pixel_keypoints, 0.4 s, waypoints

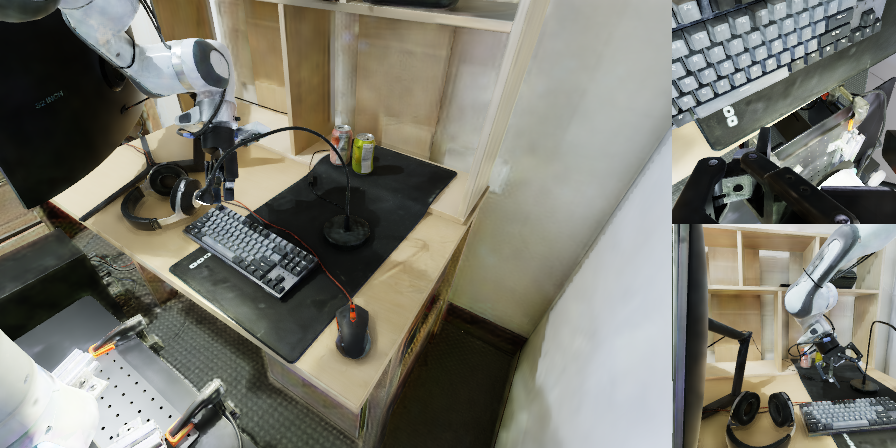R -256 -50 792, 6 100 1, 59 -3 -80, 83. Camera 628, 0 -76 -65

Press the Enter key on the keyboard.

R384388498379470501396464493
